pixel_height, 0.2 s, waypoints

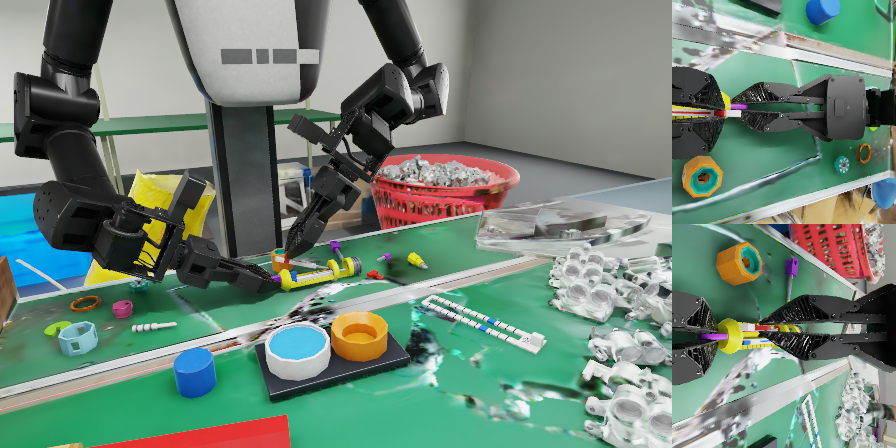R -117 346 644, 79 50 36, 41 2 -91, 6. L -85 297 666, -58 78 -23, -40 -2 92, 5. Camera 366, -1 34 94, 100 2 0

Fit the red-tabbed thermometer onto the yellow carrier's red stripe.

R273283019499500500494 L303257055504500493495
